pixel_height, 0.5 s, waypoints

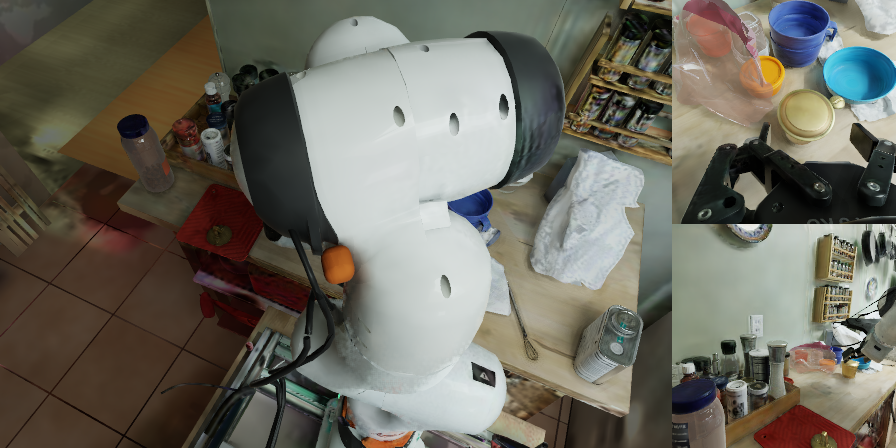R 119 793 538, 63 69 37, 50 1 -87, 87. Camera 878, 0 81 58, 100 0 0

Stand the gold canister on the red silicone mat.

R398242043498500503499
